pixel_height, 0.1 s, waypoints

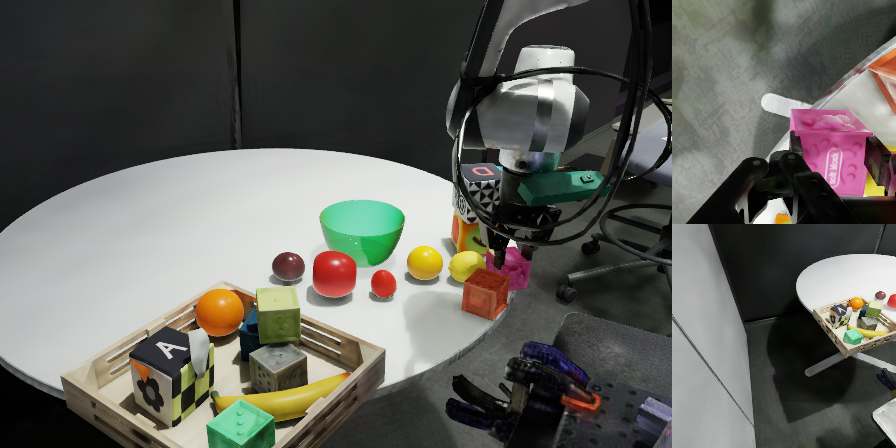R 292 520 923, -1 100 -1, -95 -2 -30, 48. Camera 570, 0 44 90, 100 0 0

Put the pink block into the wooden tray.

R519227116501499499460
